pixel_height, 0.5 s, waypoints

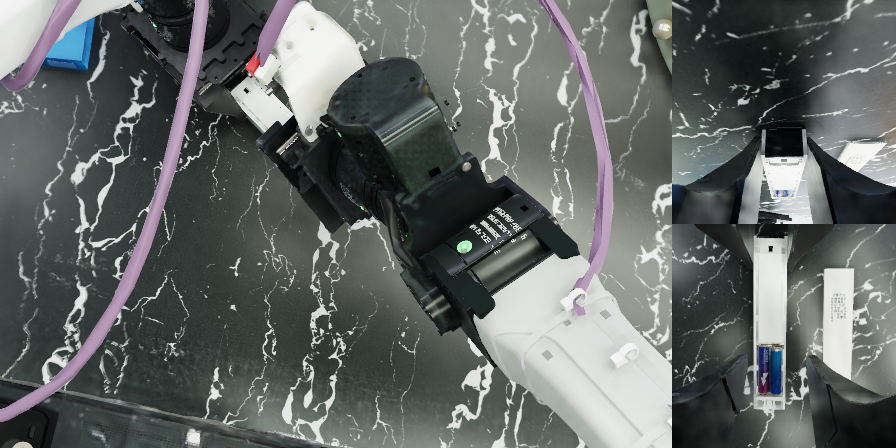R -7 698 157, -50 70 51, 71 0 70, 46. L -78 752 218, 9 99 -9, 72 0 70, 28. Camera 767, 0 99 13, 100 0 0

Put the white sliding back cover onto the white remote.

R383130063499500498501 L233095000499499507490
